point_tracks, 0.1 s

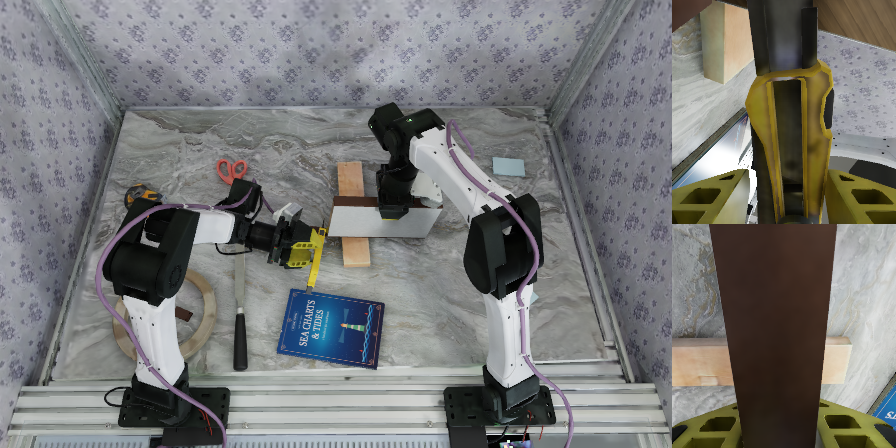R 105 -34 989, -12 50 86, 5 87 -50, 22. L -45 56 986, 96 27 8, 25 -68 -69, 35. Camera 971, 0 -49 -87
0: (400.6, 173.3, 0.886)
1: (385.6, 198.9, 0.999)
2: (387.6, 216.1, 0.979)
10: (257.8, 235.3, 0.976)
11: (317.3, 242.3, 0.967)
12: (311.3, 259.5, 1.005)

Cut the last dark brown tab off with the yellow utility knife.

0: (399.7, 174.4, 0.891)
1: (385.3, 204.2, 0.999)
2: (386.3, 212.4, 0.989)
10: (258.7, 238.5, 0.986)
11: (315.6, 251.4, 0.990)
12: (313.3, 257.5, 1.004)
